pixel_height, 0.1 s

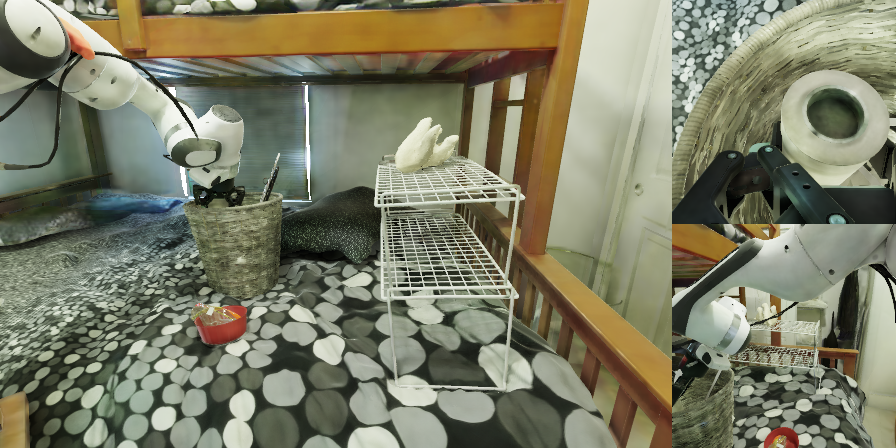R -355 290 1048, -29 82 50, 92 11 36, 61. Camera 505, 0 30 95, 100 0 0

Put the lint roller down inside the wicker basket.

R220215200502502498460
